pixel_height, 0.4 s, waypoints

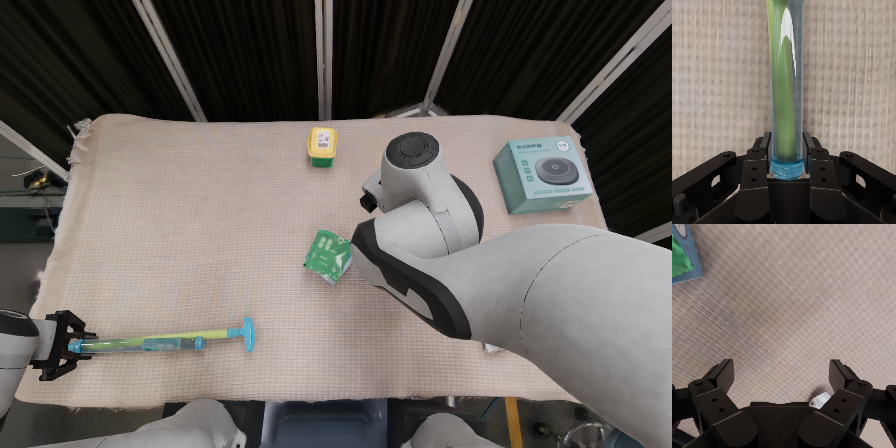R 162 726 245, 17 98 -6, 72 -8 69, 85. L -524 824 39, 20 98 0, 3 0 -100, 26. Camera 853, 1 93 36, 100 -1 0

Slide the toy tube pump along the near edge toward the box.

R483277103493427494499 L086346027500502503474
